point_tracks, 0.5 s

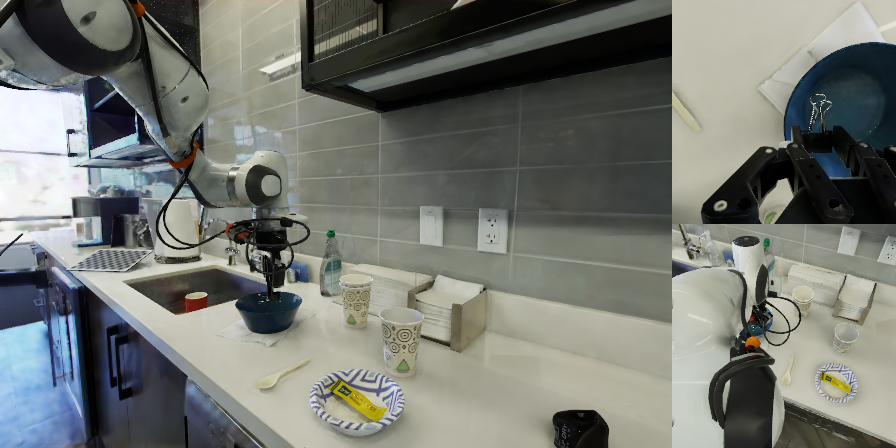R -156 175 817, 1 99 10, -43 -9 90, 31. Camera 359, 0 -100 -10
0: (272.0, 246.6, 0.804)
1: (276.1, 297.1, 0.794)
2: (270.9, 291.3, 0.840)

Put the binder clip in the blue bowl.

0: (263.5, 257.9, 0.859)
1: (265.5, 303.5, 0.862)
2: (263.7, 301.2, 0.880)
